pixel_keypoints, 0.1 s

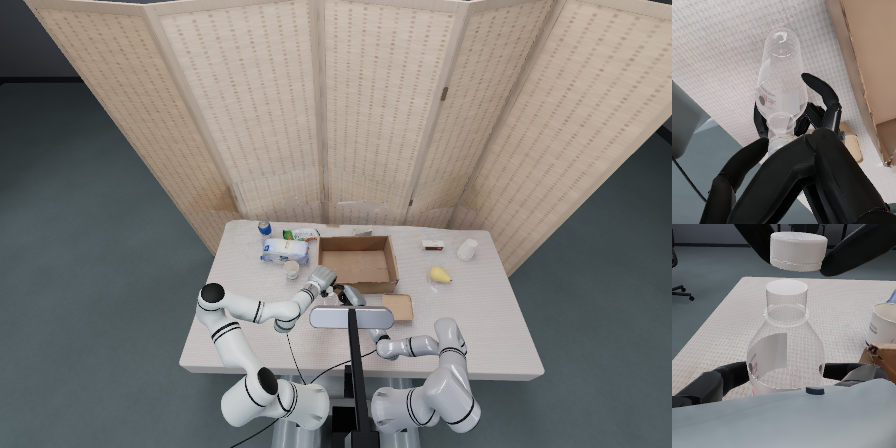R -17 317 1147, -95 25 21, -6 -78 62, 55, tips -1 96 123, -13 139 143, -18 80 87, -32 84 75, -49 86 65. L -28 260 1087, 37 71 60, 45 -71 55, 26, tips 16 95 116, 41 119 142, 31 82 79, 47 86 69, 60 82 57. Camera 1229, -1 -62 -78

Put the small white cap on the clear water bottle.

R523606500496625503495603497t500500501i500500500 L480573502495597495492604508t500500500i500500500
